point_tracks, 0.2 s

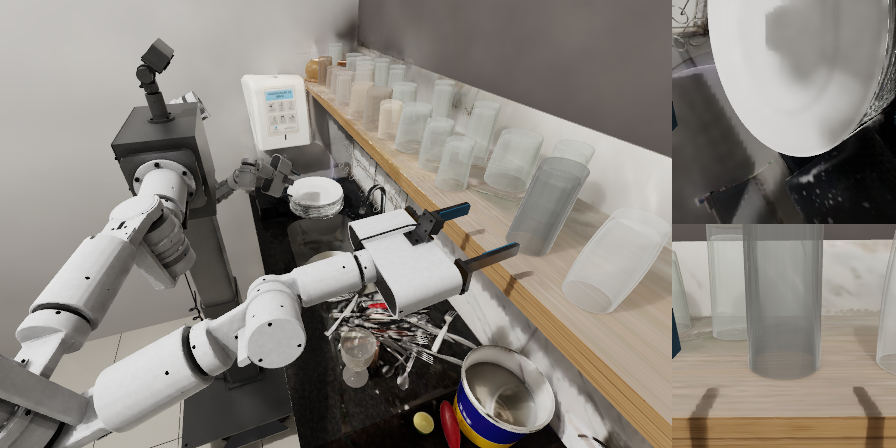R 214 7 453, 94 -27 19, 32 57 -76, 93. L -193 -178 1408, 38 14 91, -35 94 1, 94. Camera 1083, 0 -80 -60
0: (408.9, 252.6, 0.431)
1: (458.6, 208.1, 0.497)
2: (511.6, 253.5, 0.410)
10: (279.1, 177.6, 1.298)
11: (289.3, 196.5, 1.408)
12: (297.9, 173.1, 1.408)

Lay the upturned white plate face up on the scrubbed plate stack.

done
